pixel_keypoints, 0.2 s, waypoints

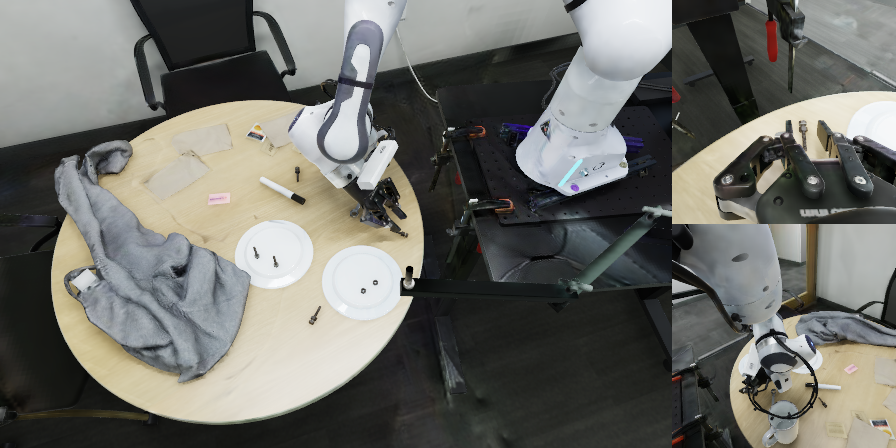R 151 -6 1043, 69 63 35, -44 76 -48, 37. Camera 925, 0 -53 -85

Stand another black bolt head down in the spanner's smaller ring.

R526452507563488503556511507
